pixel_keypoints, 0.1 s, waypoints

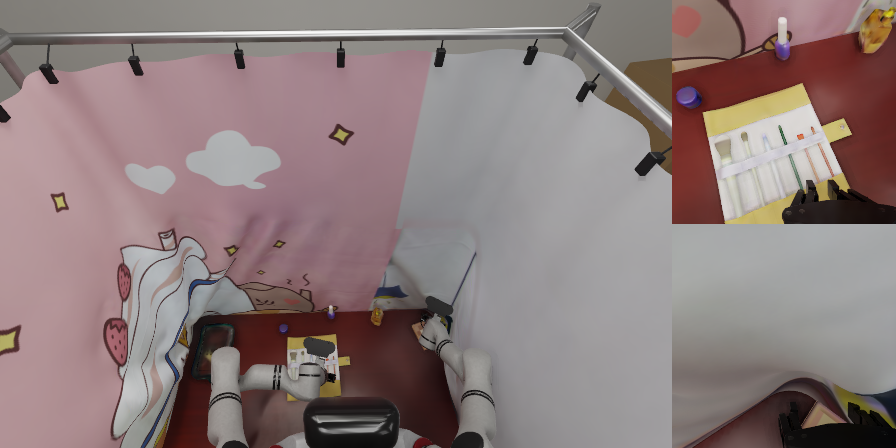R 392 384 1369, 30 10 95, 87 38 -31, 60. L -41 520 1176, 8 38 92, 97 19 -16, 18. Camera 1316, 0 -64 -77

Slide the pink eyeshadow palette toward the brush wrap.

R586674475578654478599672475 L484726500491726500484722499
